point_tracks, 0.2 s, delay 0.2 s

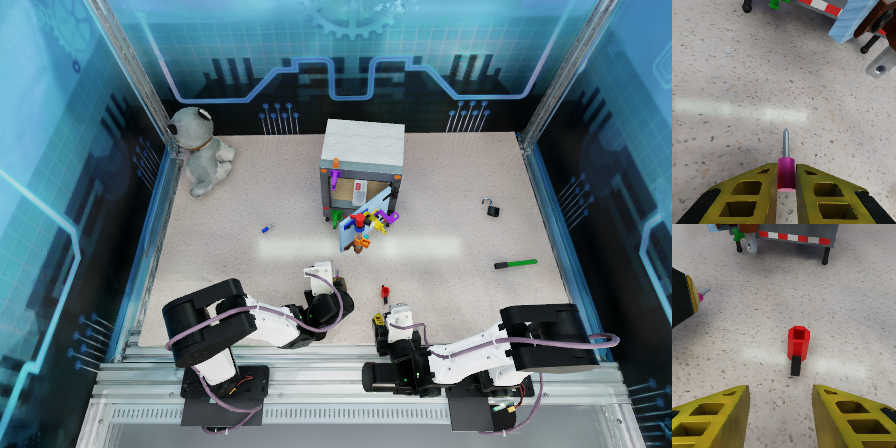R 125 222 941, -17 -56 81, 98 -18 9, 33. L -1 149 1011, 25 -43 87, 94 -11 -33, 9. Camera 984, -1 -51 -86
0: (403.7, 357.9, 0.844)
1: (377.4, 318.4, 0.939)
2: (398.6, 314.0, 0.943)
10: (322.9, 310.7, 0.907)
11: (341.1, 281.4, 1.007)
12: (330.6, 282.1, 1.016)

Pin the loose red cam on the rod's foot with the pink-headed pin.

0: (399.1, 364.1, 0.854)
1: (379.8, 319.7, 0.946)
2: (401.5, 318.5, 0.947)
10: (320.8, 305.3, 0.893)
11: (348.3, 277.0, 0.979)
12: (341.6, 277.0, 0.990)
